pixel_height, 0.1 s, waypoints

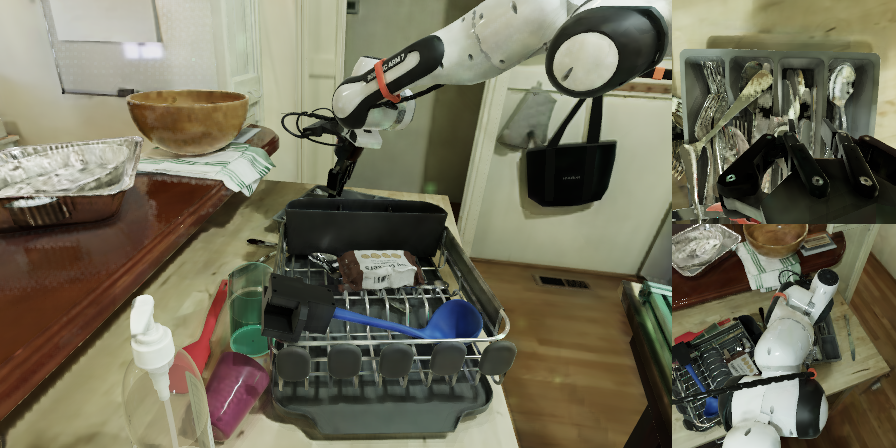R 11 389 944, -23 97 9, 38 0 92, 35. Camera 454, 2 45 89, 100 -4 0

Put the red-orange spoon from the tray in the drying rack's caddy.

R335194066500499500501
